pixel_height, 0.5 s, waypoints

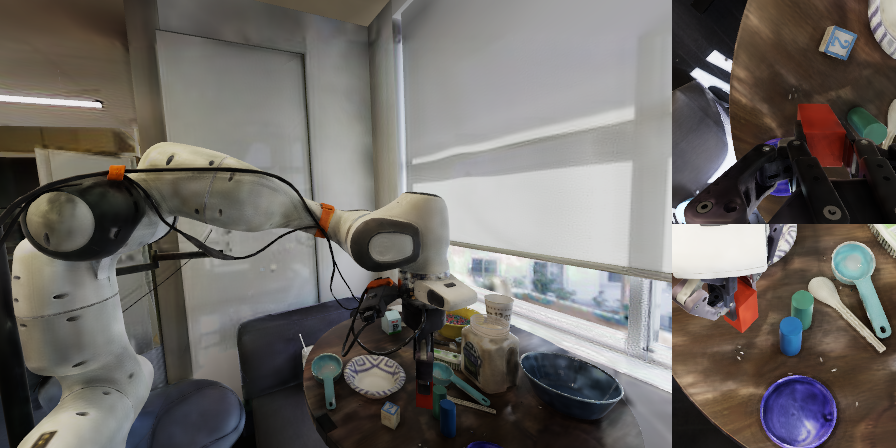R 146 343 474, -1 100 2, 30 -2 95, 30. Camera 471, 0 9 100, 100 5 0

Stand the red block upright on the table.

R405418075498530499470
